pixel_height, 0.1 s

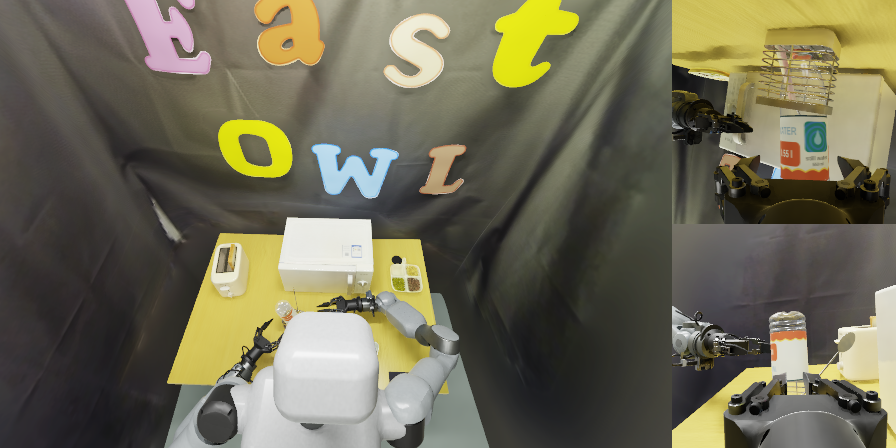R -70 1229 494, -99 1 -11, -11 6 99, 21. L -236 1226 422, 56 7 82, -82 15 55, 88. Camera 1382, 0 78 62, 100 0 0

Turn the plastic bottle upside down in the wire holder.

done
